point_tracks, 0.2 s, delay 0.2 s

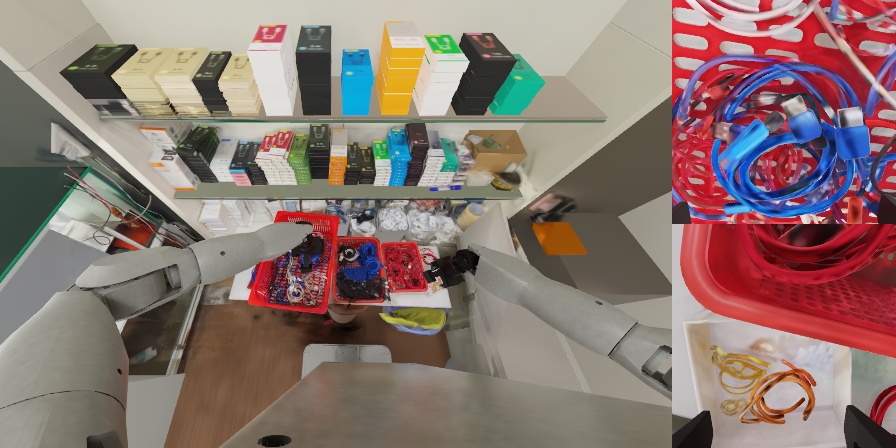R 409 215 858, -11 52 85, -29 -83 47, 59. L -111 119 904, 1 43 90, -100 4 -1, 84. Base. Head 0 60. Camera 934, 0 -51 -86
0: (454.9, 267.2, 0.757)
1: (442.8, 287.0, 0.840)
2: (432.6, 268.3, 0.877)
10: (306.0, 242.3, 0.795)
11: (297.6, 252.7, 0.903)
12: (322.1, 251.6, 0.904)
base: (0.000, 0.000, 0.000)
head: (0.000, 1.054)

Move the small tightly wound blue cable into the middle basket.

0: (463.3, 262.0, 0.716)
1: (449.9, 283.7, 0.798)
2: (438.7, 264.3, 0.836)
10: (307.1, 243.1, 0.810)
11: (298.6, 253.1, 0.919)
12: (322.7, 252.0, 0.920)
head: (0.000, 1.057)
